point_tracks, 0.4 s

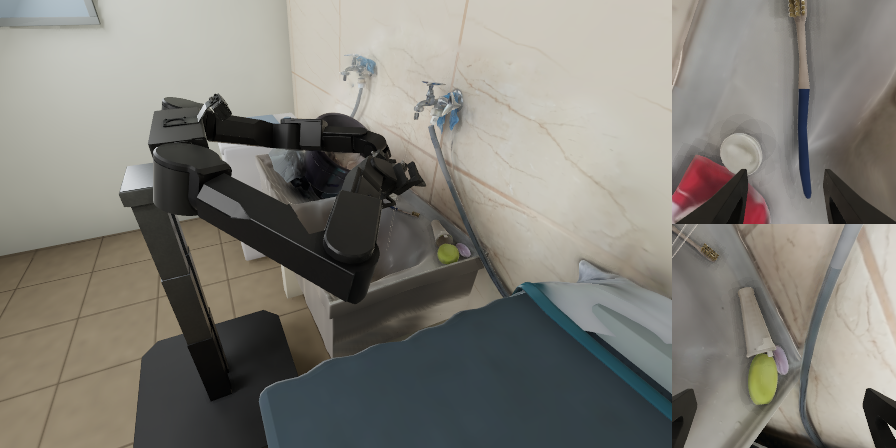R 196 -86 898, 71 23 66, 68 -46 -57, 99. L 189 -134 1199, 33 78 53, -63 60 -50, 45. Camera 855, 0 -83 -56
0: (380.2, 179.0, 0.819)
1: (390.5, 203.7, 0.932)
2: (425.4, 181.2, 0.864)
10: (378.8, 158.6, 1.135)
11: (382.5, 192.6, 1.182)
12: (392.3, 182.8, 1.215)

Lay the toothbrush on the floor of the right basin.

0: (380.1, 179.0, 0.818)
1: (390.5, 203.6, 0.932)
2: (425.4, 181.2, 0.864)
10: (379.0, 162.1, 1.129)
11: (382.4, 196.2, 1.175)
12: (392.5, 186.6, 1.207)
